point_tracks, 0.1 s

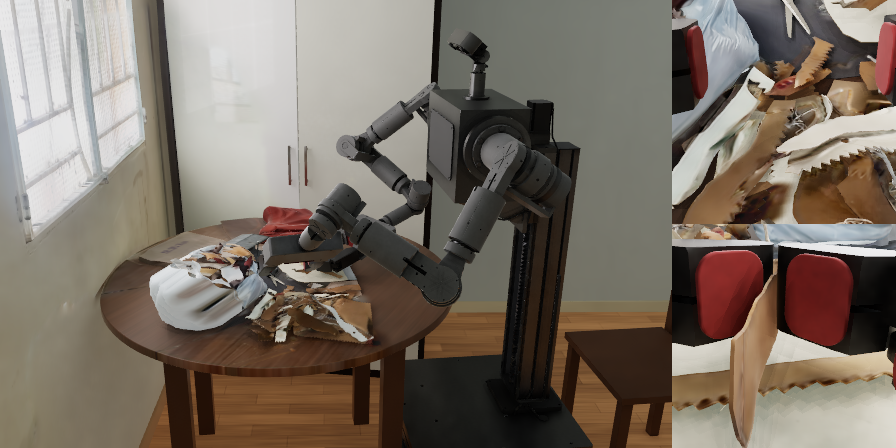R -77 126 2090, -77 41 -48, -61 -27 75, 1. L -136 114 1854, -24 25 94, 97 -4 25, 106. Camera 880, 0 -94 -34
0: (341.1, 248.2, 2.147)
1: (313.0, 266.2, 2.082)
2: (308.9, 264.0, 2.098)
10: (293.9, 257.2, 1.741)
11: (308.6, 264.8, 1.870)
12: (263.0, 267.3, 1.838)

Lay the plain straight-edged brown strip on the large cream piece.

0: (340.7, 247.3, 2.155)
1: (312.4, 265.1, 2.090)
2: (308.6, 263.0, 2.105)
10: (294.1, 257.4, 1.742)
11: (309.2, 265.1, 1.871)
12: (263.5, 267.8, 1.840)
